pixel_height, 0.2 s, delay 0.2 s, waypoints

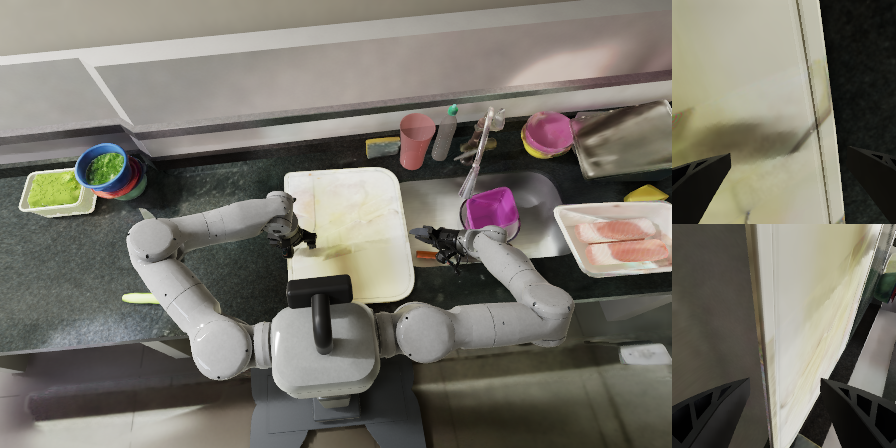R 250 1181 586, -78 49 38, -55 -83 -5, 48. L -145 1167 531, 9 99 6, -99 8 6, 90. Camera 1219, -1 88 47, 100 2 0

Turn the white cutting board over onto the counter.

R404238008500500500499 L297247052500500500500
